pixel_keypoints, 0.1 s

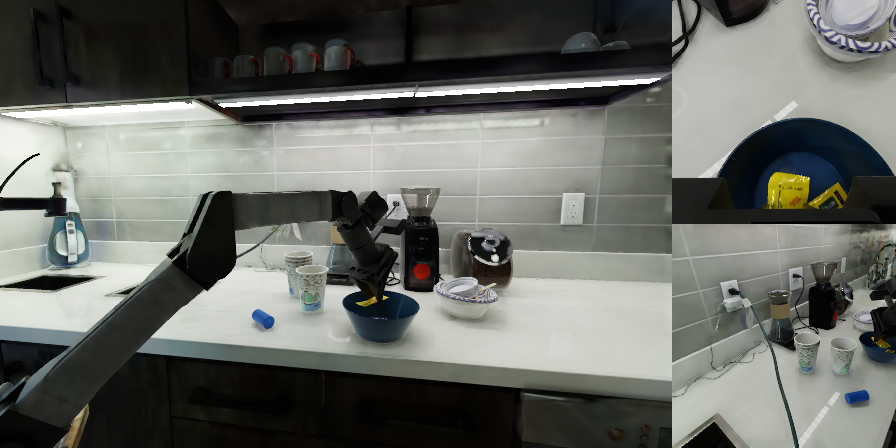R 88 170 639, 46 74 49, 66 9 -75, 29. Camera 315, -1 -99 -11

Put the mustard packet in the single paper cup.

R505512468526554484539560493
